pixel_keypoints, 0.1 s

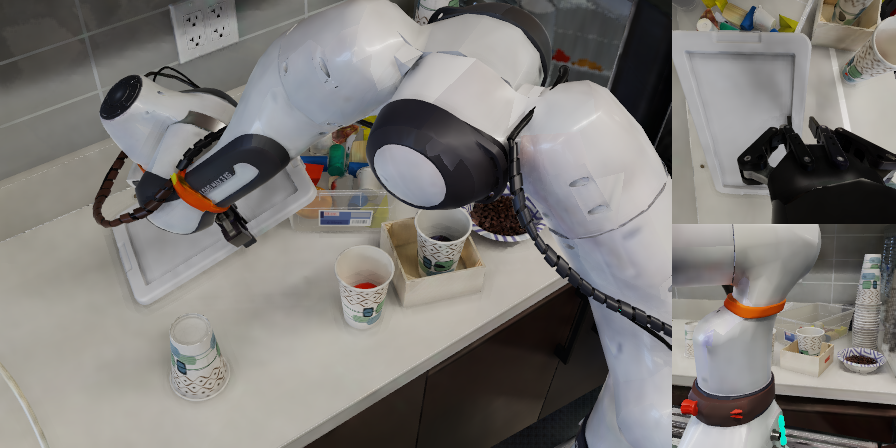R -145 11 1256, 35 47 81, 43 68 -59, 34. Camera 1021, 0 -69 -73

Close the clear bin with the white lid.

R372456504406506497410520513
